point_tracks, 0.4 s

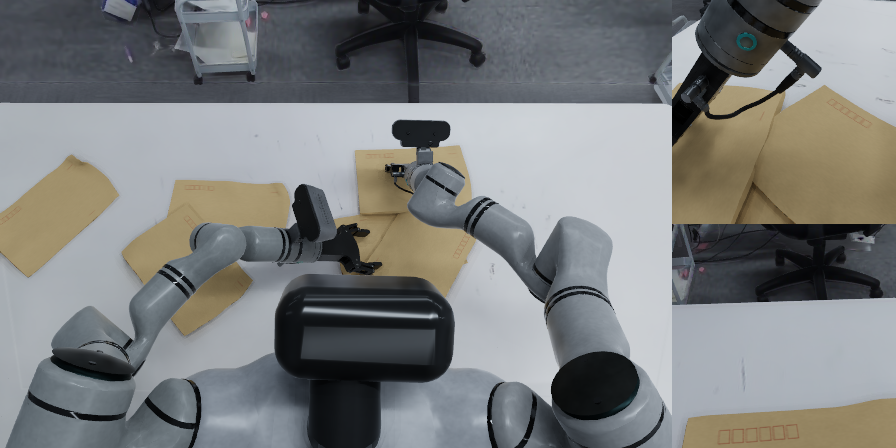R 155 -119 1092, 0 -21 98, 100 0 0, 64. L 60 48 985, 75 6 66, 29 86 -42, 64. Camera 944, 0 -45 -89
0: (418.1, 174.5, 0.975)
1: (389.4, 167.6, 1.092)
2: (429.4, 167.8, 1.092)
10: (318.6, 246.8, 0.906)
11: (374.7, 268.9, 0.967)
12: (360.5, 230.0, 1.003)

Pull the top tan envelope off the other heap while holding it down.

0: (418.7, 175.9, 0.976)
1: (390.2, 169.5, 1.094)
2: (430.1, 169.8, 1.094)
10: (319.6, 249.9, 0.919)
11: (375.0, 271.7, 0.979)
12: (361.1, 233.2, 1.015)
